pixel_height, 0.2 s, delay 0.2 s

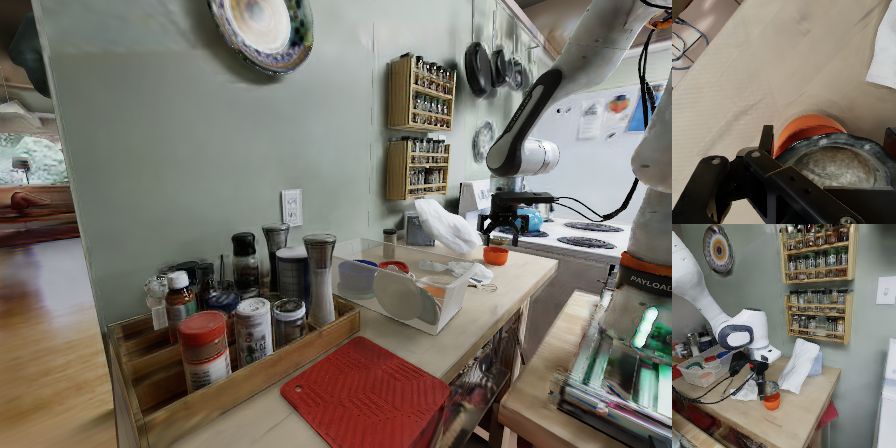R 530 253 842, 0 100 -4, -99 0 13, 80. Camera 326, 0 20 98, 100 1 0

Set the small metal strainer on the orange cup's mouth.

R501245073504499500460
